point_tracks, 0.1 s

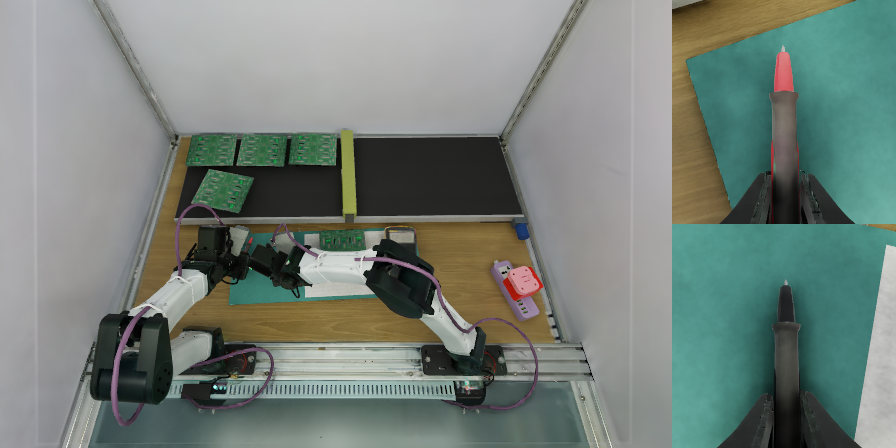R -128 114 1006, -12 -3 99, 96 -25 11, 12. L -260 95 1002, 16 -5 99, 96 24 -14, 12. Camera 950, 0 -51 -86
0: (290.0, 271.9, 0.887)
1: (284.4, 266.5, 1.005)
2: (295.7, 263.5, 1.008)
10: (221.7, 265.3, 0.883)
11: (247.5, 259.8, 0.999)
12: (236.8, 256.8, 1.004)

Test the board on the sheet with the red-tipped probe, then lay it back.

0: (289.5, 270.0, 0.878)
1: (285.3, 263.5, 0.996)
2: (292.4, 261.7, 0.998)
10: (221.6, 264.6, 0.883)
11: (245.3, 258.5, 1.000)
12: (238.7, 256.7, 1.002)
